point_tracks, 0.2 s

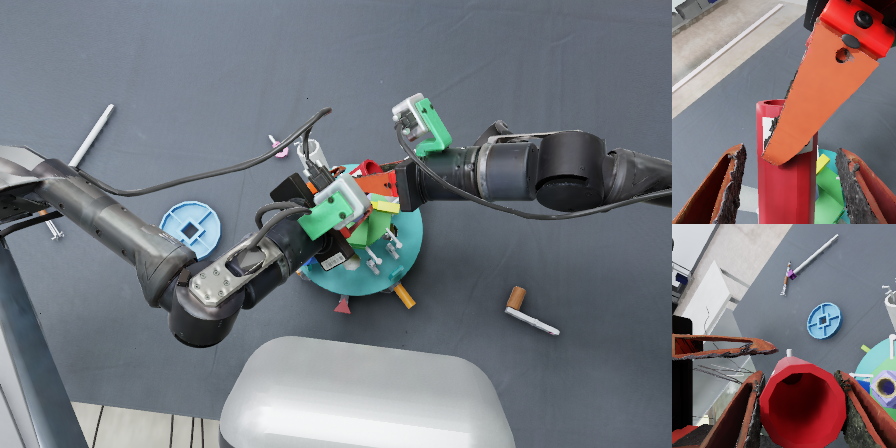R 36 -51 721, -86 -2 52, 49 -35 80, 34. L 17 -36 716, 61 -49 62, 59 80 6, 47. Camera 1027, 0 -26 -96
0: (464.5, 178.5, 0.659)
1: (355.9, 187.6, 0.700)
2: (376.5, 174.3, 0.743)
10: (282.2, 245.9, 0.641)
11: (367.0, 216.0, 0.718)
12: (333.3, 170.0, 0.714)

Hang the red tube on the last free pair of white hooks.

0: (464.5, 178.5, 0.659)
1: (358.8, 185.7, 0.705)
2: (373.9, 176.0, 0.737)
10: (276.6, 249.8, 0.637)
11: (362.1, 219.4, 0.714)
12: (327.1, 172.7, 0.710)
